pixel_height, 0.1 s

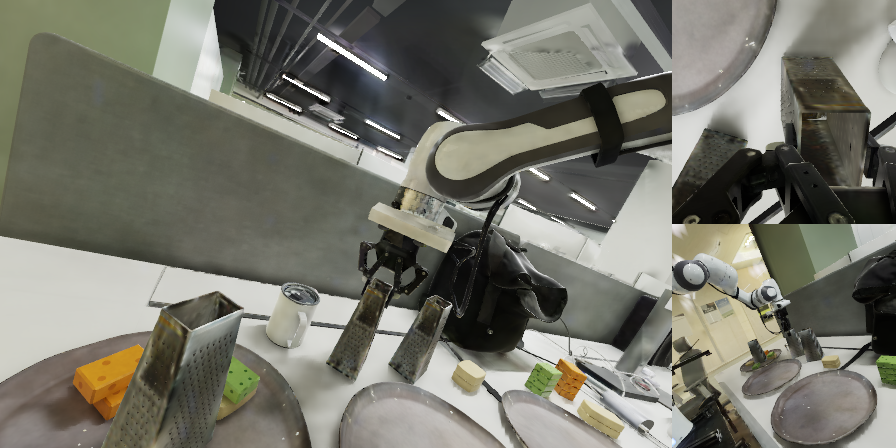R 160 187 501, 0 100 1, -93 -1 37, 46. Camera 346, 6 16 99, 93 -36 0

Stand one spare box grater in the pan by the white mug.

R385280197499500500459
